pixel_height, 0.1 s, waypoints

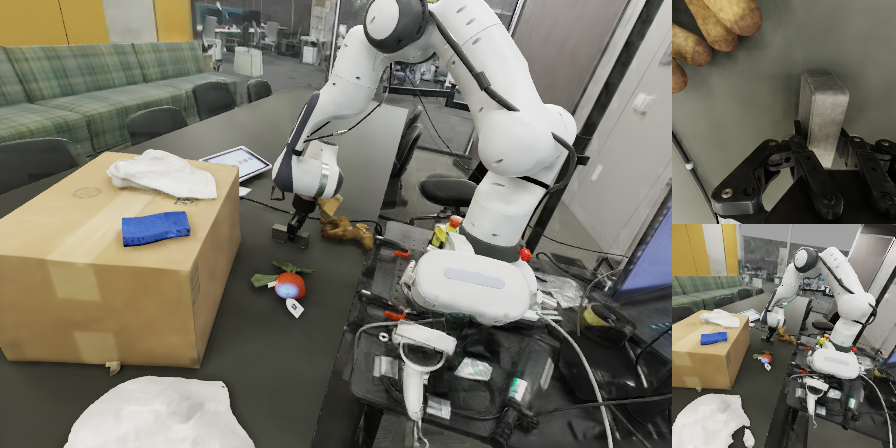R -50 620 921, -19 98 5, -29 0 -96, 31. Camera 651, 8 52 85, 99 -15 0

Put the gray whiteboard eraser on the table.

R294235028500499501469
